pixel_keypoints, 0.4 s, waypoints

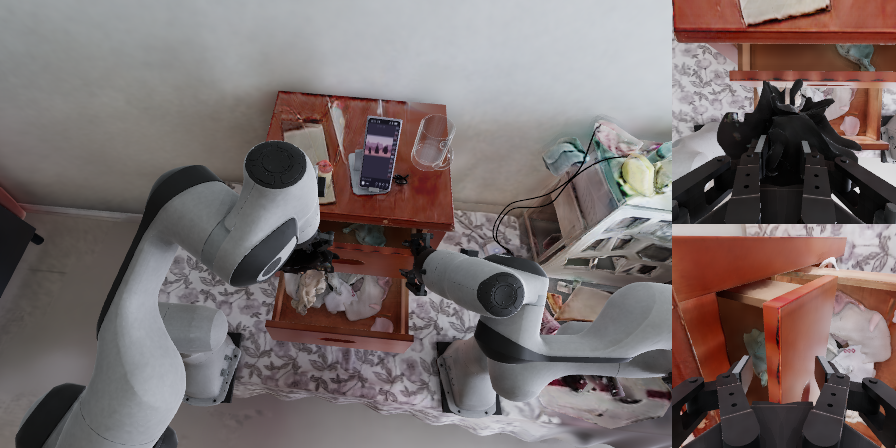R 167 80 874, -26 -8 96, -9 99 6, 55. L -70 46 728, -1 35 94, 99 10 -3, 27. Camera 1133, 2 -48 -88

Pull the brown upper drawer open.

R597566502572530502570572502 L458503500469536500460534500
